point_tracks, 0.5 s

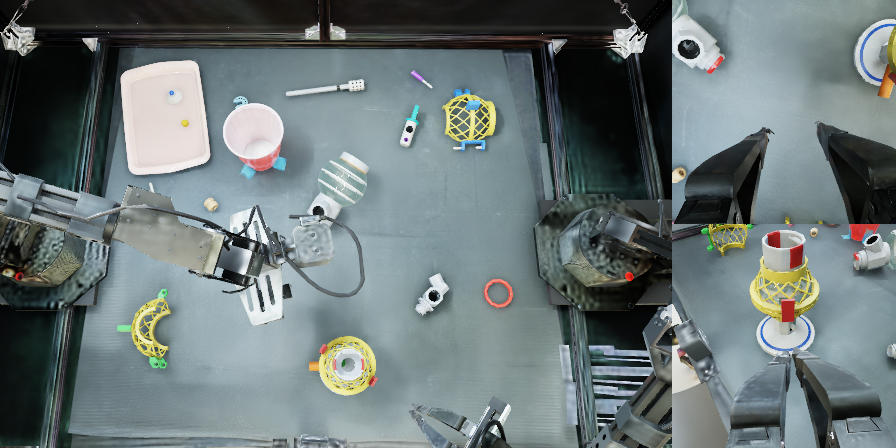R 117 272 781, -78 -41 46, 56 -80 23, 0. L -82 76 798, 30 20 93, 24 93 -28, 33. Camera 934, 1 -27 -96
0: (493.4, 463.7, 0.726)
1: (413.4, 418.5, 0.779)
2: (420.6, 406.4, 0.784)
10: (243.0, 265.0, 0.686)
11: (284.4, 293.1, 0.790)
12: (276.8, 258.9, 0.805)

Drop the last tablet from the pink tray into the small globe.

0: (493.3, 463.6, 0.726)
1: (413.4, 418.4, 0.779)
2: (420.6, 406.2, 0.784)
10: (218.3, 226.0, 0.712)
11: (263.3, 252.5, 0.819)
12: (249.3, 222.2, 0.833)
